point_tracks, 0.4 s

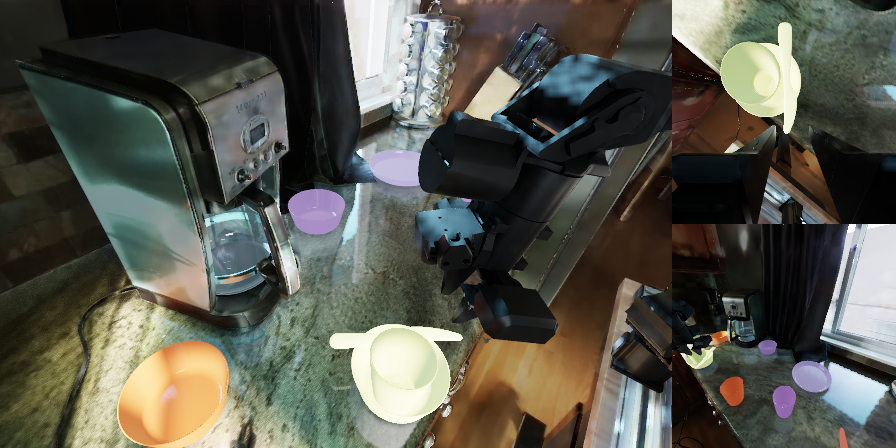R 143 93 393, -22 78 59, -4 -61 79, 38. Camera 428, 1 -80 -61
0: (507.3, 224.1, 0.322)
1: (463.2, 321.8, 0.370)
2: (447.4, 283.2, 0.416)

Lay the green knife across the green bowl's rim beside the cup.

done
